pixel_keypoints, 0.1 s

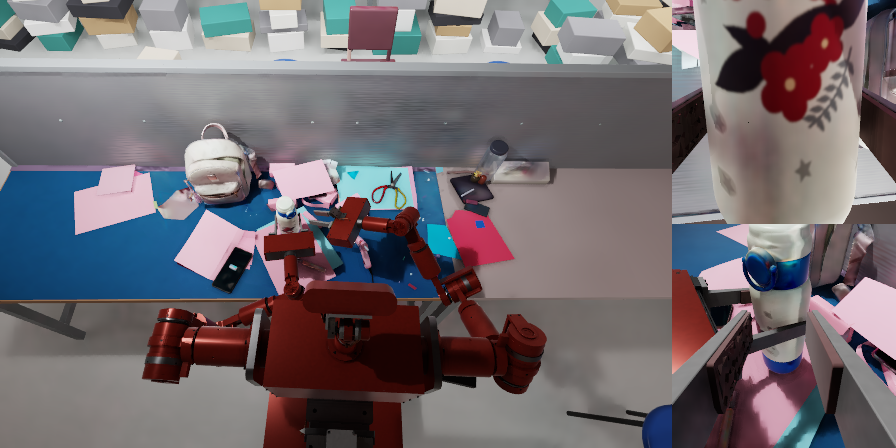R -68 -21 1204, -83 -10 54, 40 -79 47, 31. L -170 -21 1291, -14 -71 69, -99 10 -10, 75. Camera 1251, 2 -50 -87

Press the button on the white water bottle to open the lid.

R499495494464501493473479496 L455529500445492501461489498
